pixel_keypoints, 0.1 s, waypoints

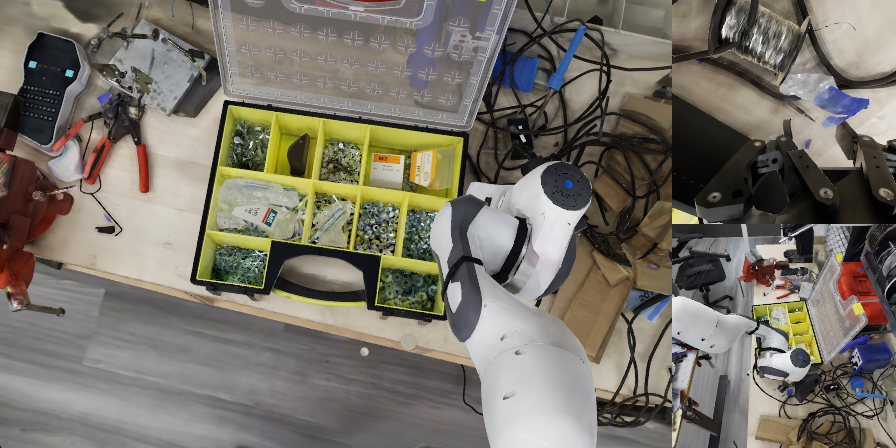R 252 40 1235, -11 26 96, 48 86 -17, 48. Camera 1247, 0 -21 -98

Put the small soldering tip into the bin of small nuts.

R665511517633509516654563516
